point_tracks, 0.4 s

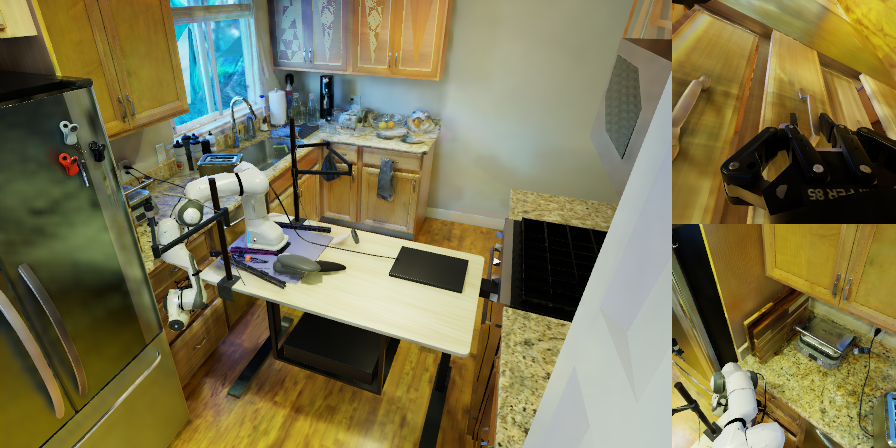R -755 348 2085, -17 -29 94, 39 86 33, 29. Camera 1090, 0 -86 -50
0: (185.8, 302.1, 1.972)
1: (187.7, 287.4, 2.077)
2: (192.6, 295.0, 2.093)

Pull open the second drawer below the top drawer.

0: (185.5, 303.4, 1.973)
1: (187.6, 288.8, 2.079)
2: (192.3, 296.1, 2.094)
